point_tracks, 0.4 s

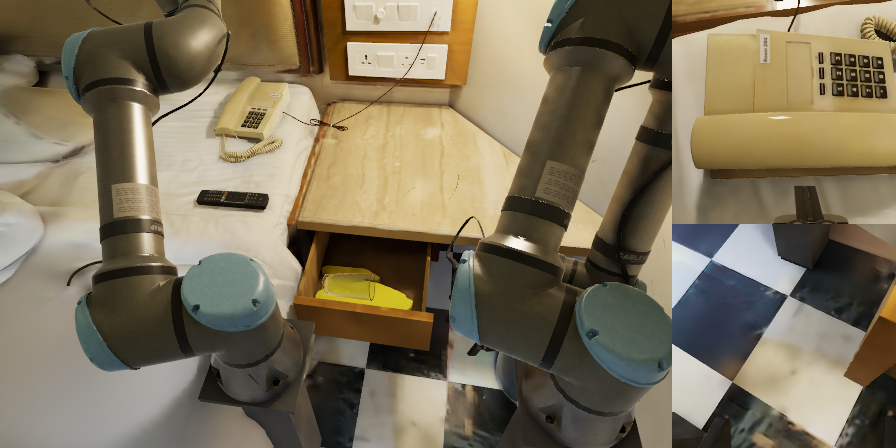R 269 248 1031, -38 78 50, -34 -62 71, 88. L -325 -421 1280, 42 69 59, -30 72 -63, 0. Camera 1023, -8 -66 -74
0: (489.2, 299.5, 0.970)
1: (472.8, 358.1, 0.993)
2: (447.0, 319.0, 1.069)
10: (189.3, 26.8, 1.209)
11: (214.3, 70.2, 1.274)
12: (217.7, 66.4, 1.286)

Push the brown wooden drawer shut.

0: (489.1, 299.5, 0.970)
1: (472.7, 358.2, 0.992)
2: (446.9, 319.1, 1.068)
10: (184.4, 27.1, 1.209)
11: (210.1, 70.2, 1.273)
12: (213.6, 66.4, 1.286)
